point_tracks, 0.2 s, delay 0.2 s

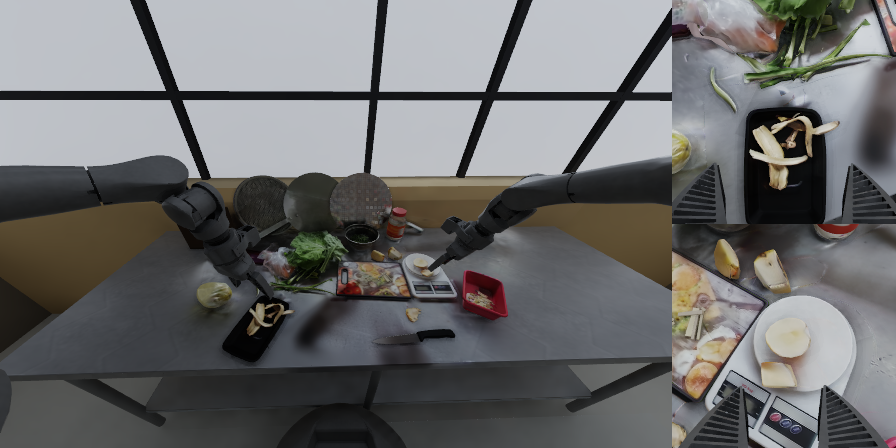R 415 166 763, -16 63 76, 87 -26 41, 73. L -264 210 604, 6 75 66, 94 18 -29, 119. Base. Camera 672, 0 -84 -54
0: (457.5, 249.2, 0.672)
1: (430.5, 269.0, 0.744)
2: (445.5, 260.9, 0.782)
10: (239.0, 267.1, 0.524)
11: (272.1, 295.8, 0.584)
12: (236.8, 283.6, 0.624)
base: (0.000, 0.000, 0.000)

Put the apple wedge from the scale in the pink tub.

0: (452.5, 250.7, 0.690)
1: (426.6, 269.9, 0.762)
2: (441.0, 261.6, 0.801)
10: (239.1, 267.1, 0.524)
11: (272.1, 295.8, 0.584)
12: (236.9, 283.6, 0.624)
